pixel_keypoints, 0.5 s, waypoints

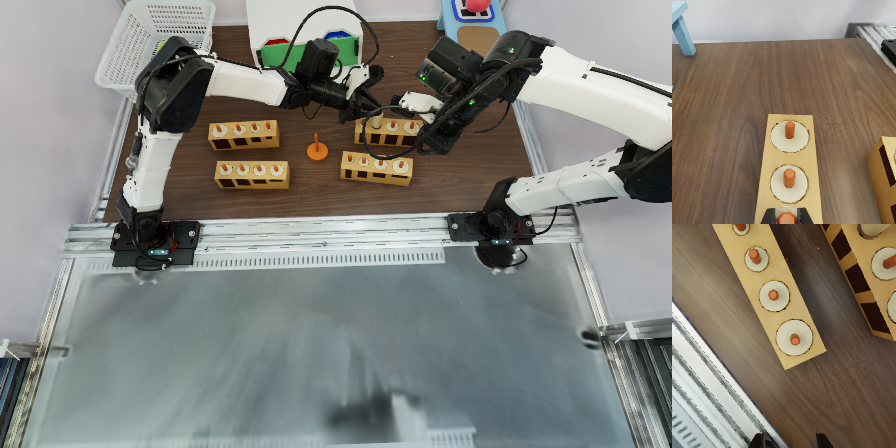R 189 -165 692, -20 26 94, 55 -77 33, 23. L 101 -284 814, 92 17 35, -2 92 -40, 9. Camera 746, 0 -39 -92

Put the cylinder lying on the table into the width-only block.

R621335500583396499595372502 L496313516539340518539331513
